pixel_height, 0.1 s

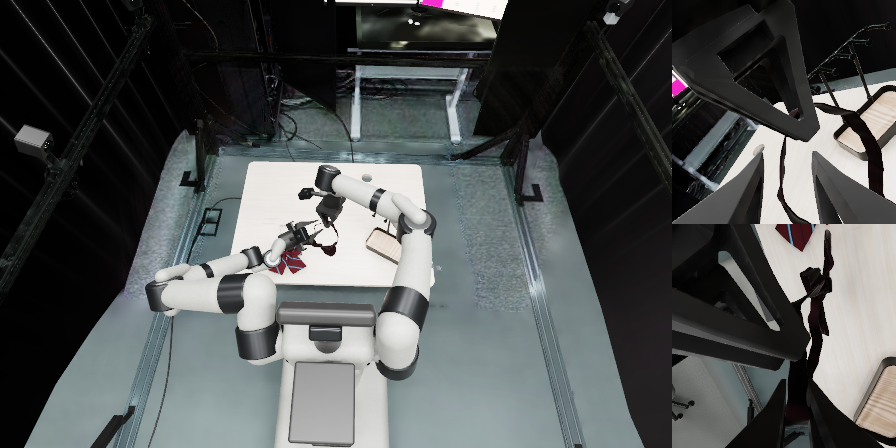R -32 1022 621, -14 95 -27, 38 31 87, 13. L -65 1031 618, 83 10 54, 42 51 -75, 30. Camera 1287, 0 85 52, 100 0 0

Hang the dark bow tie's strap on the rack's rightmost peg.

R337223262500501498487 L318226257500500500502
